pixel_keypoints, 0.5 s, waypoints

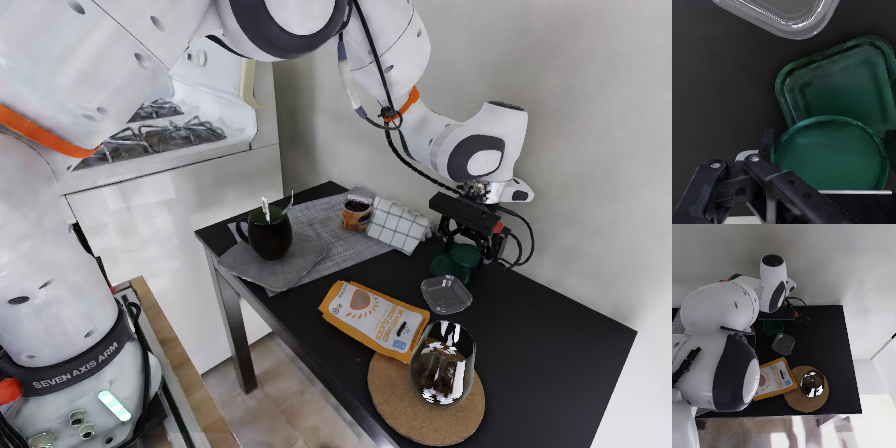R 296 82 766, -2 84 54, -64 -42 64, 81. Camera 511, 1 -84 -54

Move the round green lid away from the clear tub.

R665505443668588452633559443
